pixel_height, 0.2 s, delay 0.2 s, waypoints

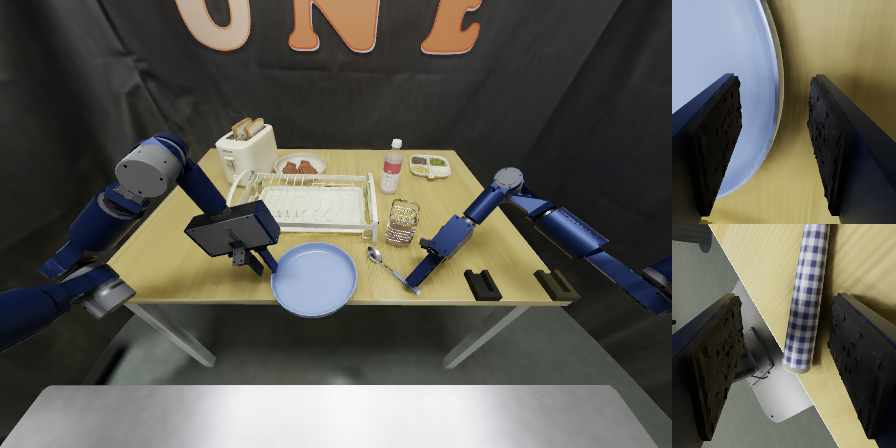R 197 484 310, -60 70 -39, 49 71 51, 37. L -162 451 322, 29 96 -1, -96 29 0, 30. Base. Head 0 44. Camera 512, 1 69 72, 100 -1 0

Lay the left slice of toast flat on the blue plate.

R419273051501501500523 L267267062500499500499 B500500500 E500496
